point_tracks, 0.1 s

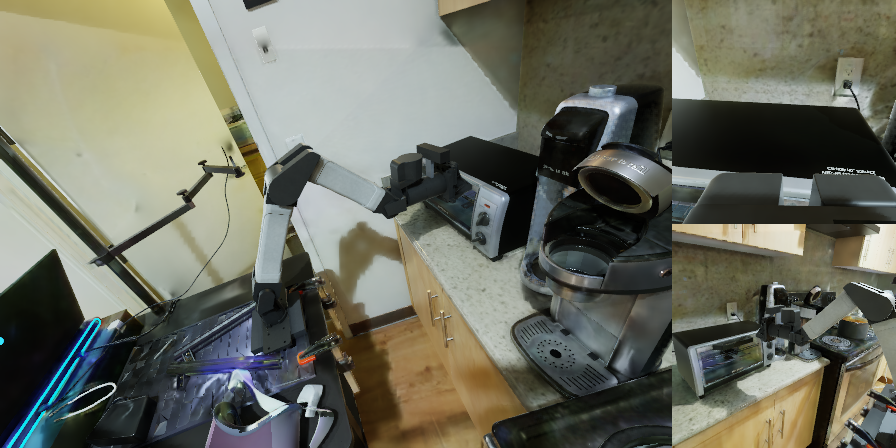R 353 -97 716, 92 -34 19, 33 43 -84, 0. Camera 602, -29 -80 -53
0: (429.4, 202.4, 0.694)
1: (465.1, 186.7, 0.725)
2: (470.6, 189.1, 0.708)

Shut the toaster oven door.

0: (427.7, 208.3, 0.697)
1: (458.2, 192.1, 0.747)
2: (474.7, 198.7, 0.695)
